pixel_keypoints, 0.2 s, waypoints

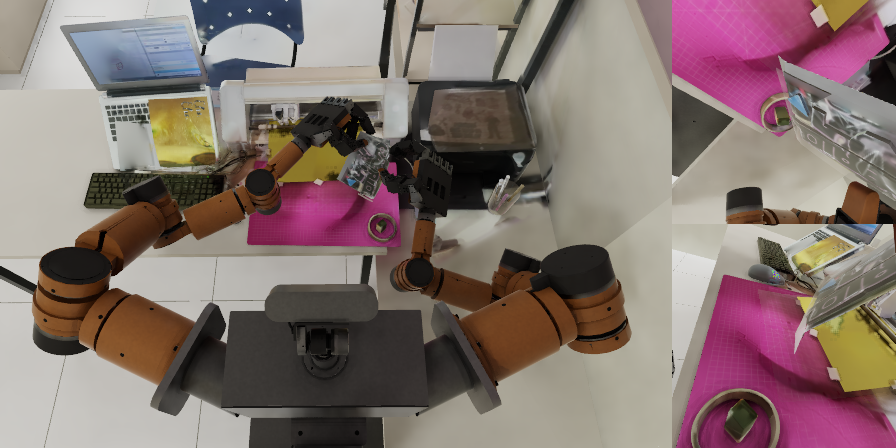R 145 -158 1286, -80 -15 57, -54 59 -60, 65, tips -95 -71 152, -113 -137 154, -89 -156 152, -37 -91 43, -19 -109 34. L 83 -216 1269, 69 59 42, 22 -72 66, 0, tips -100 89 132, -88 100 134, -43 77 102, -37 90 44, -18 109 35. Camera 1391, -1 -43 -90

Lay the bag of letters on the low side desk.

R586419506549408496542420517t500493493i526535489m526537489r500500499l500500500 L500335500t499499501i500500501m500500500r500500501l499500499
